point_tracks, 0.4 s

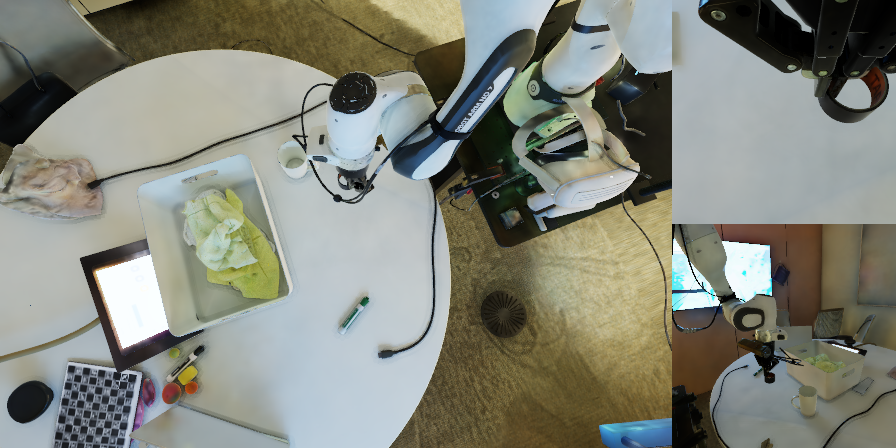R 40 -100 814, 5 27 96, -61 -75 24, 6. Camera 949, 0 -19 -98
0: (352.2, 161.3, 0.698)
1: (355.4, 187.0, 0.811)
2: (348.9, 179.5, 0.817)

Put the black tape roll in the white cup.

0: (324.4, 144.7, 0.700)
1: (332.6, 172.9, 0.812)
2: (327.8, 167.2, 0.817)
